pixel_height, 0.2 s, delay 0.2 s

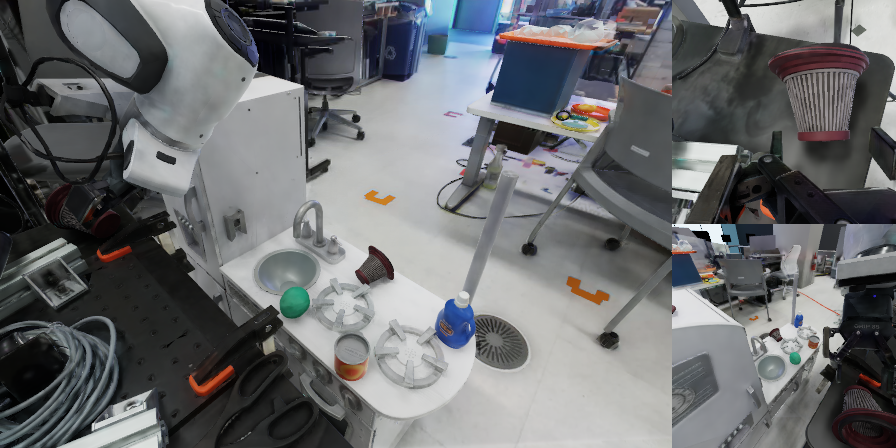R -333 294 418, -68 72 10, 34 19 92, 69. Camera 595, 2 59 81, 100 -3 0

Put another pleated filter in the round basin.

R104220285501502499501
